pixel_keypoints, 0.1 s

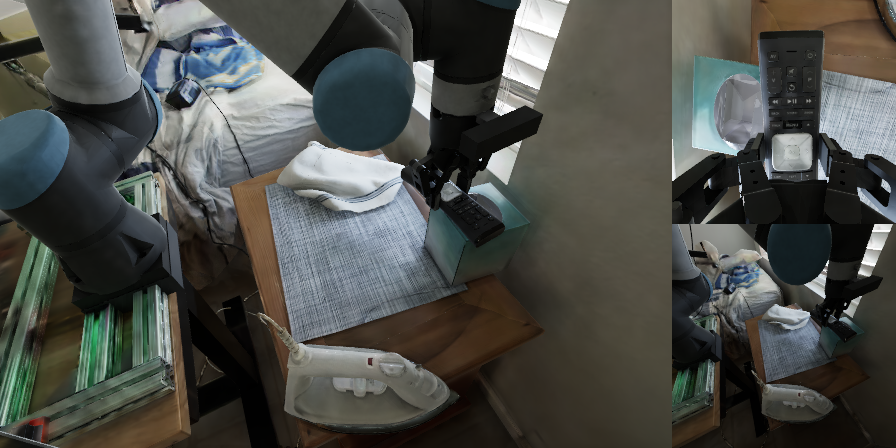R 177 -49 522, 14 66 74, -89 41 -20, 45. Camera 559, -13 -66 -74

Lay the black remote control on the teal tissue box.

R632355507626450497612458514
